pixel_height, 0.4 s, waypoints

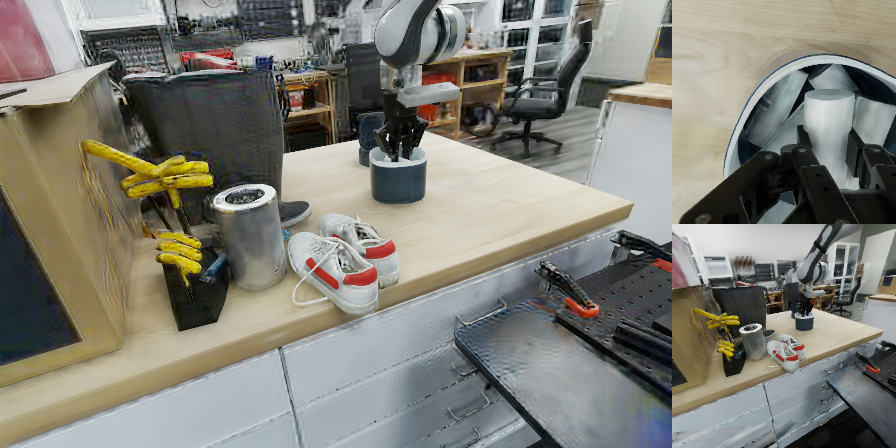R 133 297 835, 1 100 -2, -88 0 -48, 28. Camera 382, -3 48 88, 100 7 0

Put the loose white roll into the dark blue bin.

R398166074502500501472
